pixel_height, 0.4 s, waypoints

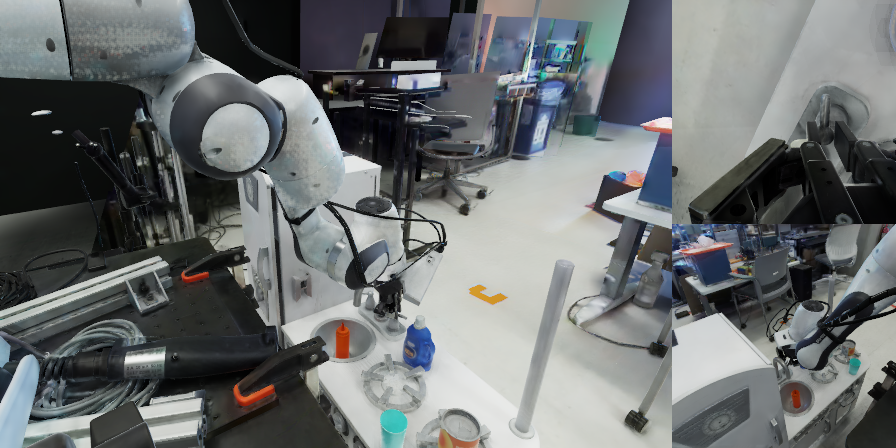R 145 576 763, 21 93 29, -49 35 -80, 18. Camera 647, 0 41 91, 100 0 0

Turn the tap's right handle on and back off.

R396311071507521504482
